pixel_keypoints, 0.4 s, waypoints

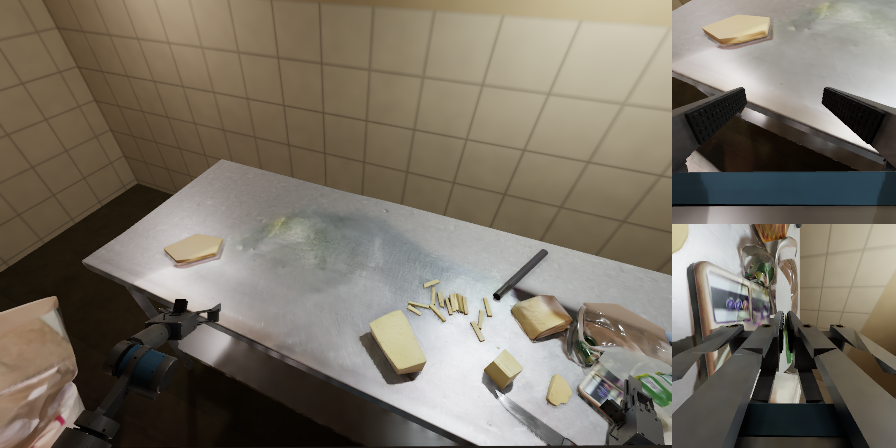R 668 362 720, 65 -21 73, 23 -86 -45, 4. L -386 239 927, 0 0 100, 100 1 0, 93. Base. Camera 863, -1 -73 -68

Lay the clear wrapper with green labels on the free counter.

R771724505771685501776677505 L348641500387623500349622500 B500500500
